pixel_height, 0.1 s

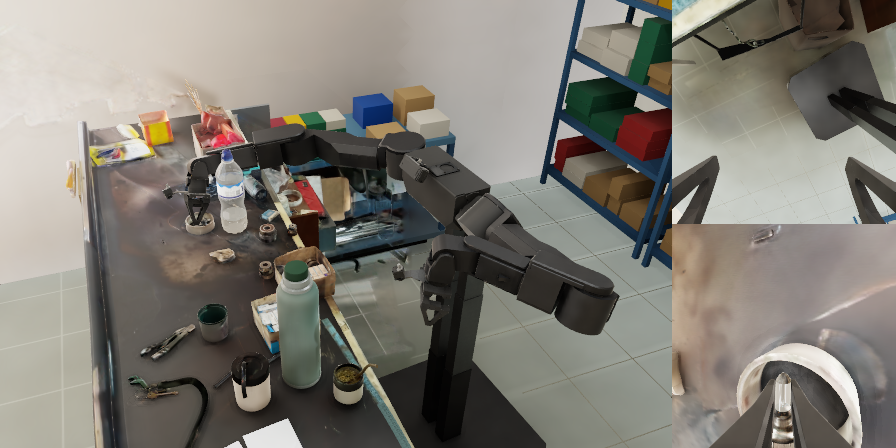R -442 1128 1666, -6 88 -47, -39 41 82, 12. L 223 1030 1152, -13 99 1, 10 0 99, 99. Base. Camera 1156, 0 56 83, 100 0 0

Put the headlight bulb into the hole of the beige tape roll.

R196221028500500500514 L429307126 B500500500
